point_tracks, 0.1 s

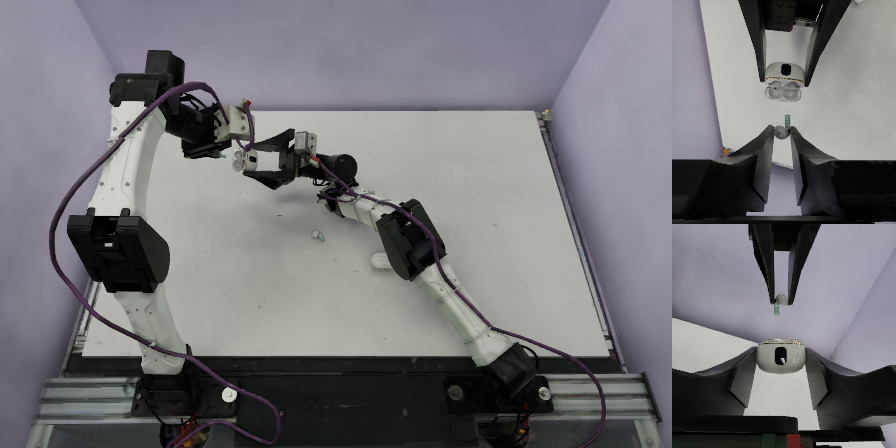R -184 -139 978, -90 -12 -42, 4 -98 18, 54. L -238 -152 921, 47 16 87, 7 97 -22, 18. Camera 949, -1 -52 -86
0: (302.4, 169.1, 1.028)
1: (249.2, 176.1, 0.971)
2: (251.9, 143.4, 0.985)
10: (172.1, 128.9, 0.817)
11: (218.7, 157.8, 0.917)
12: (218.5, 140.2, 0.925)

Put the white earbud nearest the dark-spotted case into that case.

0: (302.4, 169.1, 1.028)
1: (250.0, 166.9, 0.975)
2: (251.2, 152.5, 0.981)
10: (178.9, 132.8, 0.820)
11: (226.7, 161.3, 0.916)
12: (227.4, 147.0, 0.923)
